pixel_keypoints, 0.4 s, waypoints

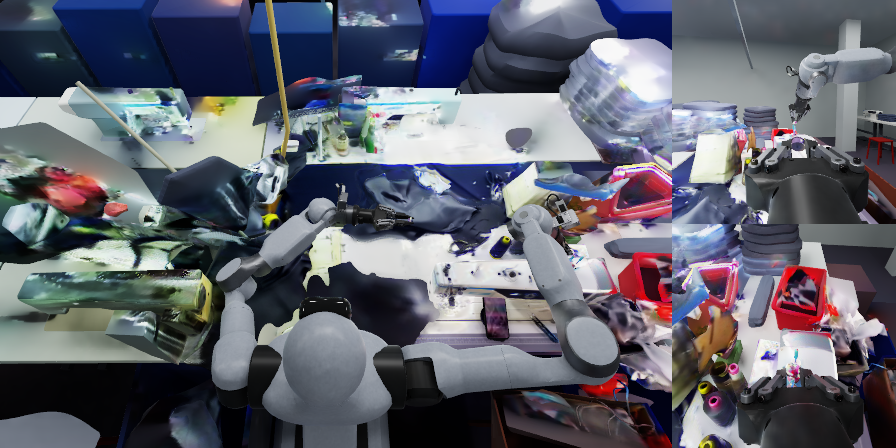R 744 88 1117, 74 33 58, 9 81 -57, 19. L 244 -11 1143, 98 10 -15, -17 81 -57, 19. Camera 1298, 0 -54 -84

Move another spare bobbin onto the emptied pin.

R715525504728537501731548505 L538490500574501502574490498
